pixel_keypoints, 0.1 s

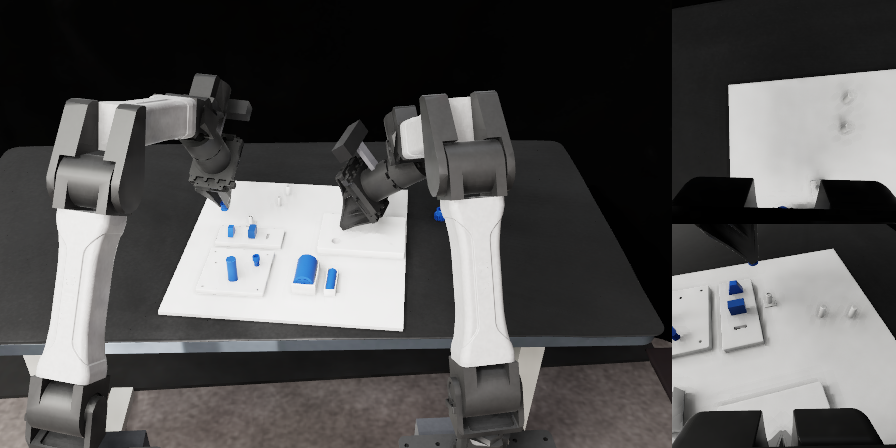R 19 2 1255, -74 36 56, 31 -55 78, 0. L -200 -38 1262, 13 34 93, 97 14 -18, 11. Camera 776, 0 -81 -59

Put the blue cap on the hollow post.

R562466502508511503511502503 L389420504414462503404459503
